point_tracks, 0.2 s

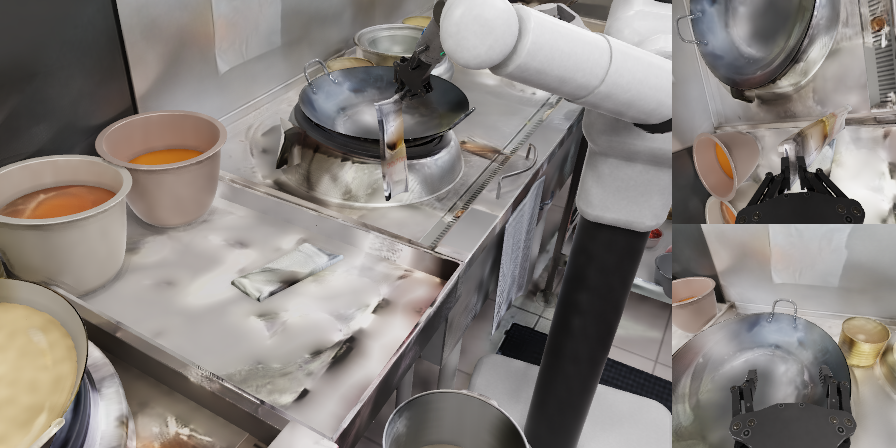R 287 -490 1653, -94 7 33, 25 -53 81, 72. L 133 -262 1254, -27 36 89, 63 76 -12, 9. Camera 875, 0 -83 -56
0: (491.0, 31.2, 1.614)
1: (442.7, 44.1, 1.616)
2: (446.3, 33.9, 1.691)
10: (426.2, 57.4, 1.147)
11: (406.9, 98.6, 1.252)
12: (397.5, 87.9, 1.255)

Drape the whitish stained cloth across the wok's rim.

0: (490.9, 31.2, 1.614)
1: (442.6, 44.0, 1.616)
2: (446.3, 33.9, 1.691)
10: (433.6, 48.5, 1.156)
11: (413.4, 86.4, 1.264)
12: (407.7, 78.6, 1.267)
